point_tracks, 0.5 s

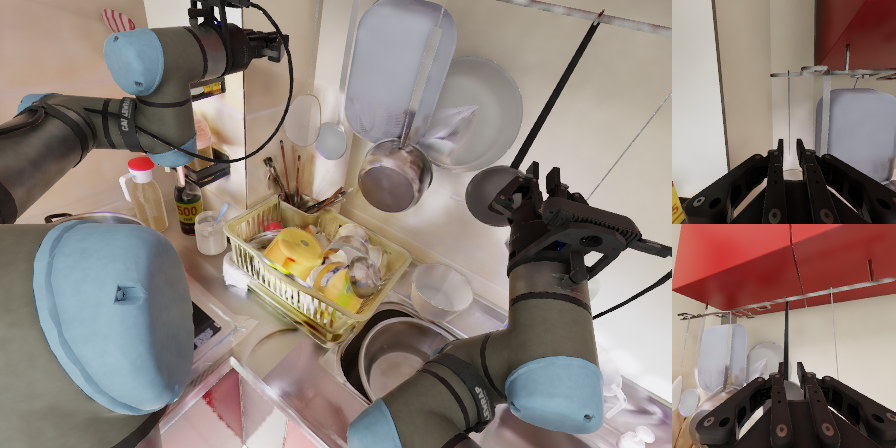R 297 -71 474, 33 -77 55, 94 30 -14, 24. L -113 -362 647, 51 -51 69, 85 42 -32, 23. Camera 772, 15 -77 -62
0: (543.6, 241.2, 0.408)
1: (526.7, 170.3, 0.477)
2: (558.5, 179.0, 0.471)
10: (233.8, 48.1, 0.564)
11: (287.0, 42.4, 0.640)
12: (269.8, 37.1, 0.654)

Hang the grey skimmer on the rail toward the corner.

0: (544.8, 244.3, 0.404)
1: (527.5, 172.2, 0.472)
2: (559.6, 181.0, 0.466)
10: (230.7, 46.7, 0.557)
11: (284.8, 40.7, 0.633)
12: (267.5, 35.3, 0.646)
